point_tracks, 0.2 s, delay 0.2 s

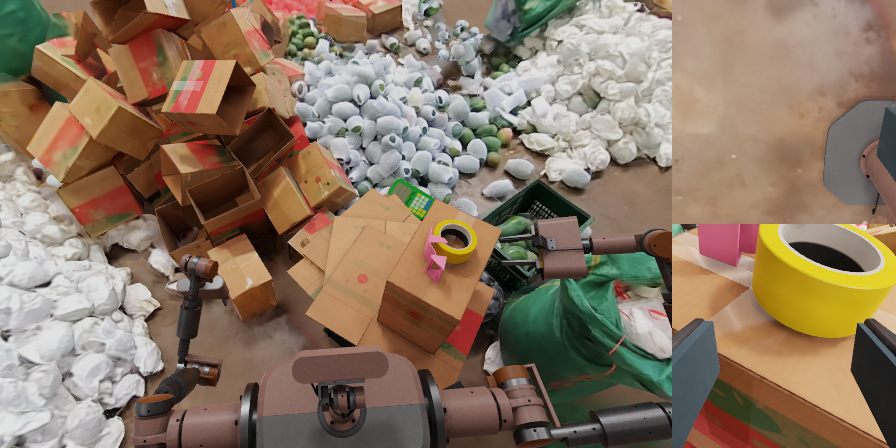R 417 67 953, -92 10 39, 8 -91 42, 51. L -432 277 1364, 0 57 82, 100 -6 4, 78. Camera 1940, -1 -57 -83
0: (562.0, 247.7, 0.906)
1: (507.5, 264.9, 0.938)
2: (504.7, 237.9, 0.968)
10: (203.4, 288.4, 1.265)
11: (227.1, 302.0, 1.366)
12: (198.9, 304.0, 1.362)

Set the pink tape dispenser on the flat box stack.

0: (544.3, 245.2, 0.828)
1: (485.8, 265.0, 0.866)
2: (485.2, 239.6, 0.909)
10: (203.4, 288.4, 1.265)
11: (227.1, 302.0, 1.366)
12: (198.9, 304.1, 1.362)
